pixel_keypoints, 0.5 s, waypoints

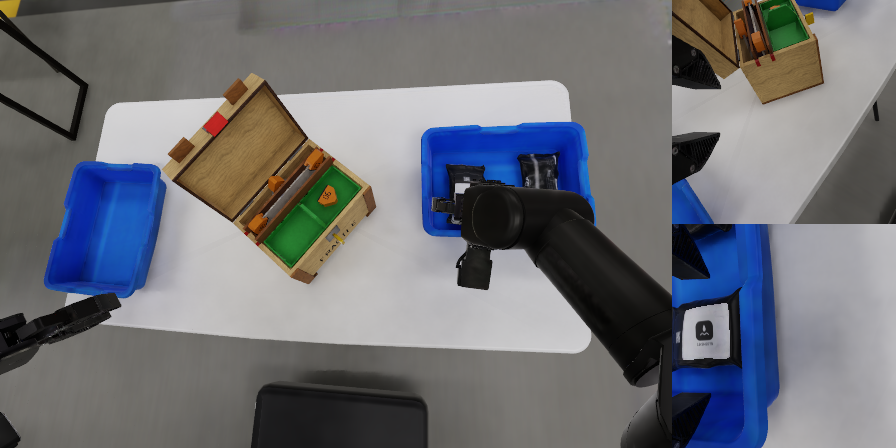R 270 -40 796, 20 -11 97, -98 -8 19, 94. L -371 135 626, 51 -20 83, -67 51 54, 39. Camera 855, -17 -24 -96

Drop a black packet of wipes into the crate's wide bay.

R636477559654473551603468549 L184675500267634498279614502
